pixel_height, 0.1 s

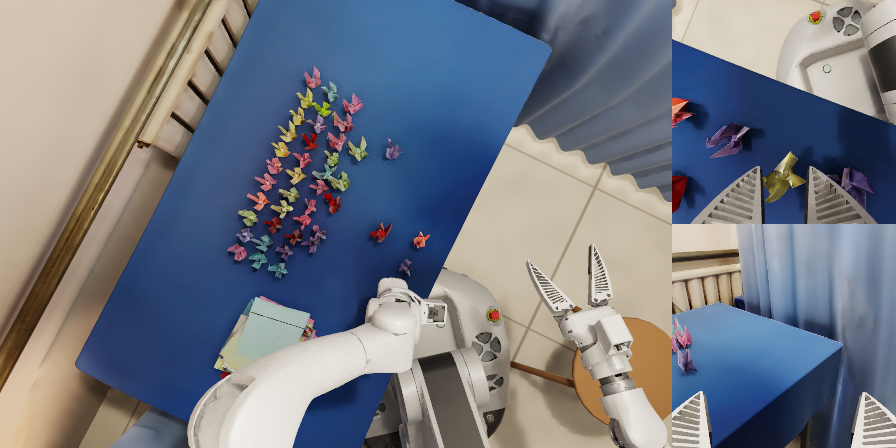R 447 1058 -15, -22 38 90, 97 0 24, 119. L 123 1170 -101, 11 99 4, -8 5 -100, 35. Camera 1269, -1 100 5, 100 1 0

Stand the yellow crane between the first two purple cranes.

L396297098500501499499
